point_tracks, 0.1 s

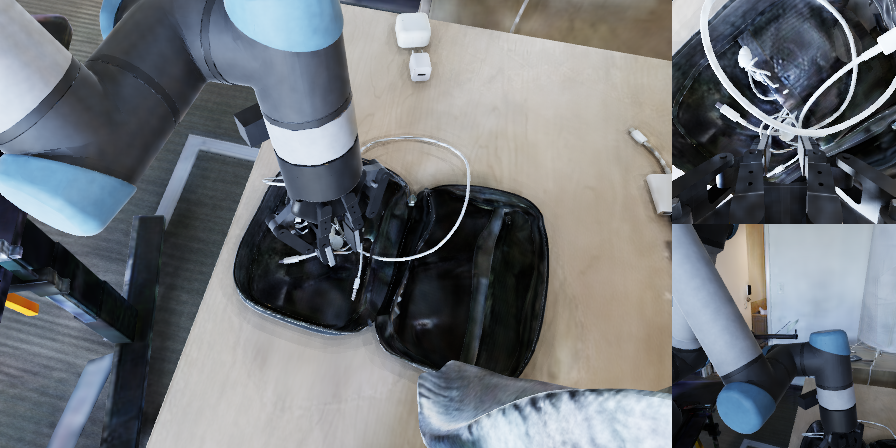R 4 21 568, 14 63 76, 84 -48 24, 26. Camera 554, 0 -45 -89
0: (321.4, 164.7, 0.476)
1: (321.5, 253.1, 0.562)
2: (356.5, 232.9, 0.573)

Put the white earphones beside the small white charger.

0: (319.9, 163.6, 0.477)
1: (320.3, 251.8, 0.564)
2: (355.0, 231.7, 0.575)
